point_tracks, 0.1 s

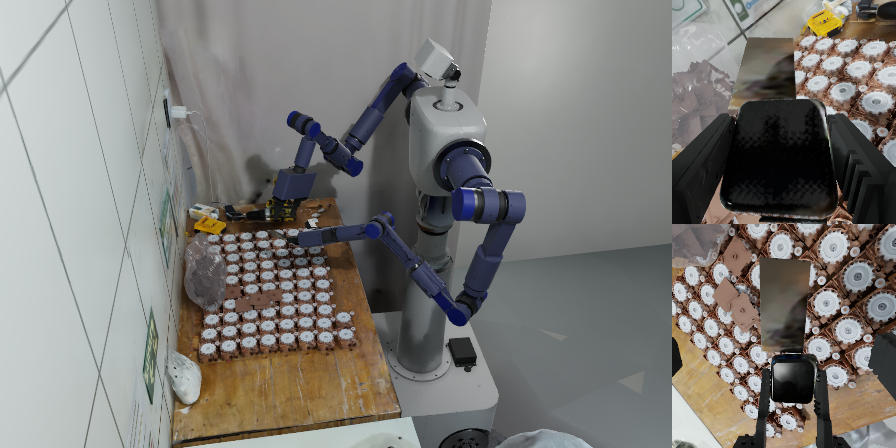R -161 -31 1871, -32 89 32, 52 -12 85, 81. L -125 49 1874, -83 11 55, 54 -10 83, 40. Camera 1291, 0 -83 -56
0: (296.4, 179.2, 1.832)
1: (275.2, 215.8, 1.828)
2: (294.2, 212.5, 1.914)
10: (327.5, 235.8, 1.807)
11: (301.9, 238.3, 1.899)
12: (290.5, 240.7, 1.849)

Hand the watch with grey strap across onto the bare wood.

0: (295.8, 179.3, 1.835)
1: (274.3, 215.7, 1.831)
2: (293.3, 212.5, 1.917)
10: (327.4, 235.8, 1.807)
11: (298.2, 239.1, 1.882)
12: (294.4, 239.9, 1.865)
